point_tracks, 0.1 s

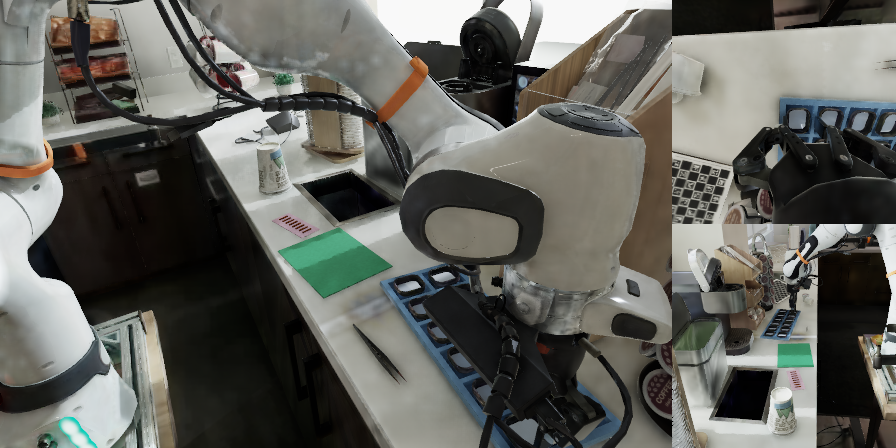R 213 220 478, 9 87 49, -33 -43 84, 52. Camera 468, -9 -87 -49
0: (541.2, 341.6, 0.419)
1: (550.5, 448.4, 0.448)
2: (505.0, 395.9, 0.508)

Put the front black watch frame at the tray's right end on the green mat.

0: (543.8, 345.5, 0.420)
1: (553.0, 452.3, 0.448)
2: (507.2, 399.4, 0.508)
